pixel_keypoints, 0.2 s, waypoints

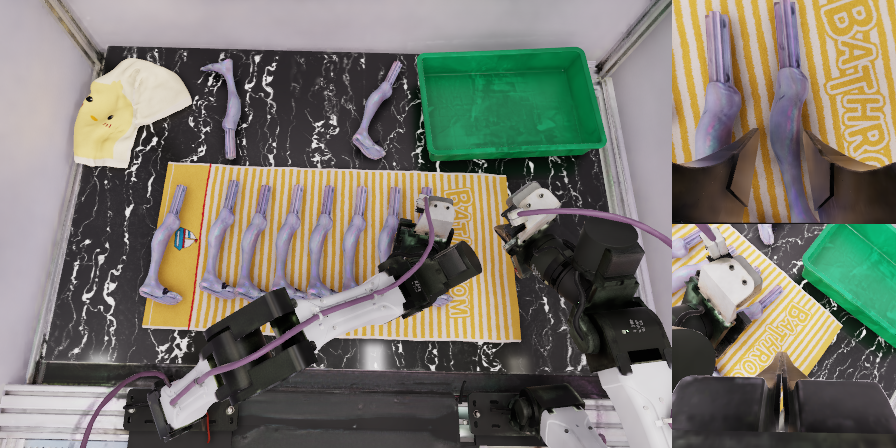R 262 8 741, -43 -55 72, 79 -62 0, 0. L 158 41 914, 16 -51 85, 98 18 -7, 46. Camera 911, 1 -31 -95

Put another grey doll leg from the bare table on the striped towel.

L581585473599532475568524476
